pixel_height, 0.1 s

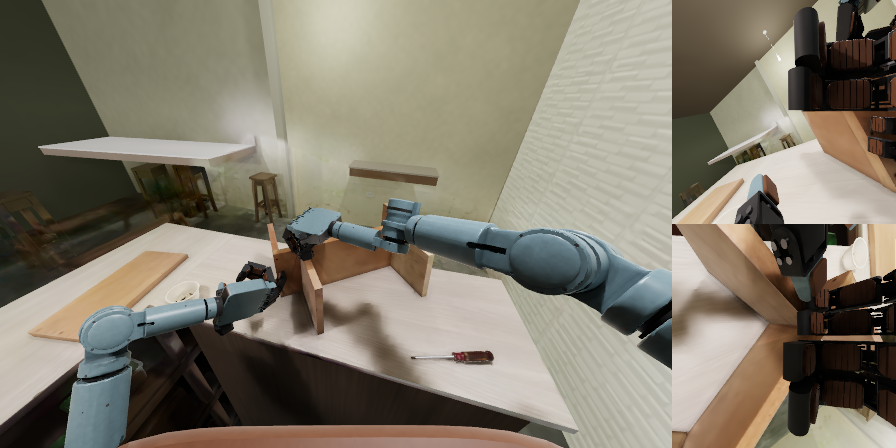R -101 386 489, -2 100 1, 53 1 -85, 0, tips -73 -89 89, -68 -95 101, -41 -92 86, -14 -82 62, 5 -92 53. L -255 432 438, -57 -12 81, 81 8 58, 129, tips -80 53 119, -110 196 99, -86 210 94, -12 82 59, 8 91 53. Base. Camera 561, 0 50 86, 100 0 0

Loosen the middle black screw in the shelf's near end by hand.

Rt500500501i500499501m500500500r500500499l500500499 L245279129500500500501t500501500i500500500m500499501r500500501l500500500 B500500500
